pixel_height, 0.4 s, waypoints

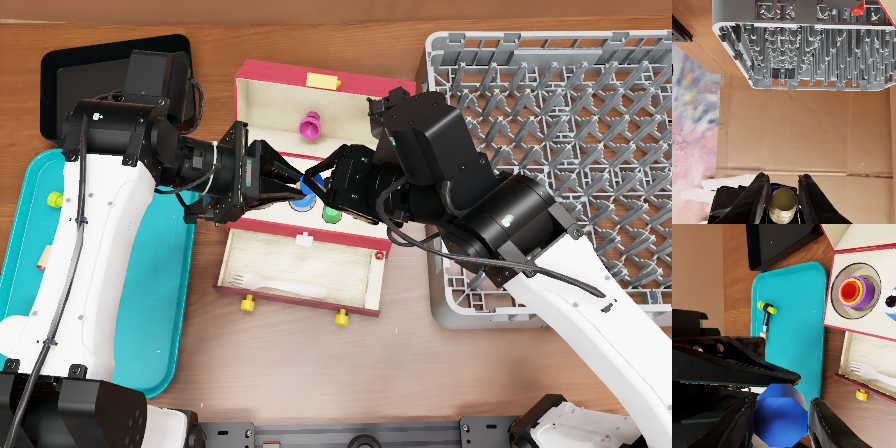R -14 590 259, -72 60 35, 64 77 1, 24. L -43 610 261, 87 50 2, -3 1 100, 12. Camera 907, 1 94 33, 100 -1 0

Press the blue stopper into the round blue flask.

R321180319501500501496 L296187297500500500524
